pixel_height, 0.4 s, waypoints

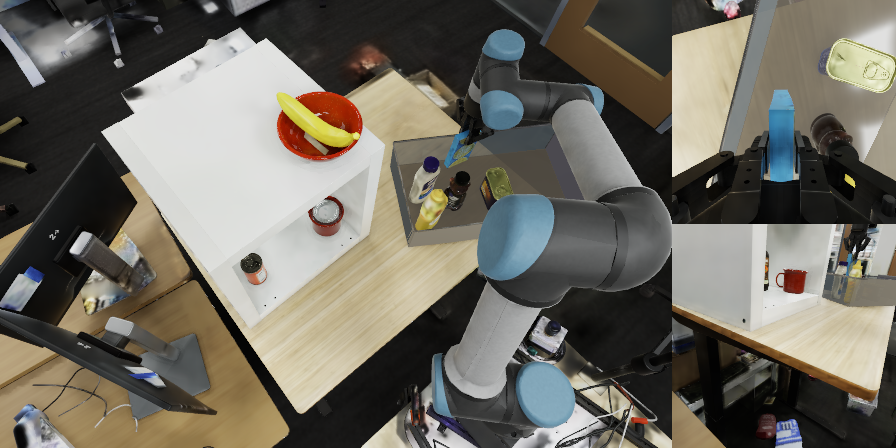R 339 905 713, 1 100 1, 43 0 -90, 20. Camera 1106, 0 89 45, 100 0 0

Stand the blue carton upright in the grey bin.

R461151133499500500499
